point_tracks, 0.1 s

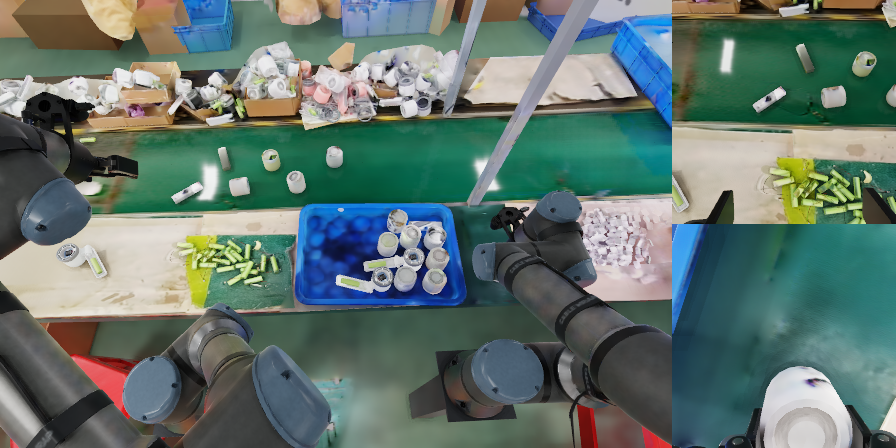R 468 123 995, 2 51 86, 92 -34 18, 57. L -444 -97 708, -1 4 100, 100 -6 2, 87. Camera 975, -2 -51 -86
0: (521.1, 248.2, 0.892)
1: (491.2, 272.8, 0.988)
2: (514.2, 262.7, 1.002)
10: (69.3, 163.0, 0.588)
11: (140.7, 173.9, 0.709)
12: (86.5, 177.1, 0.707)

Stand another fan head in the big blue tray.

0: (525.2, 243.9, 0.872)
1: (497.1, 268.0, 0.969)
2: (514.8, 260.3, 0.980)
10: (69.3, 163.0, 0.588)
11: (140.8, 173.9, 0.709)
12: (86.4, 177.1, 0.707)
